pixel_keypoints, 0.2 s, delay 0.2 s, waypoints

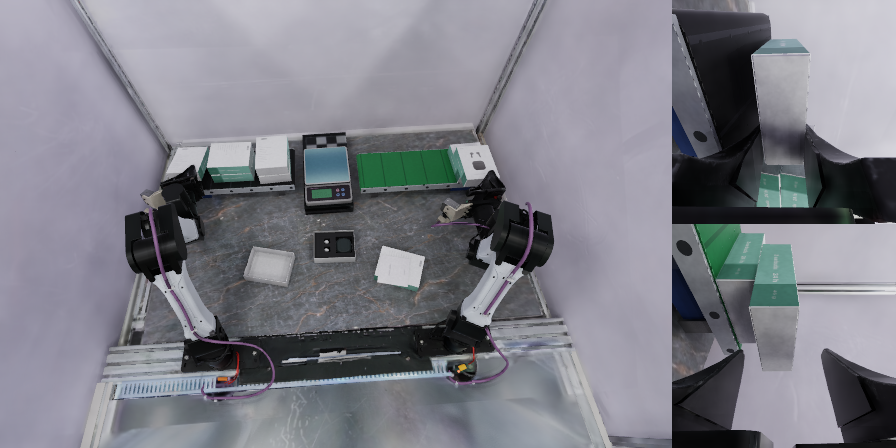R 435 -120 1027, -11 -86 50, -4 -50 -87, 80. L -447 -156 1088, -37 -70 61, -3 -65 -76, 36. Camera 968, -2 -50 -87

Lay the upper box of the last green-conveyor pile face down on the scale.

R656484515637451520650417516 L364465505357422514360429490
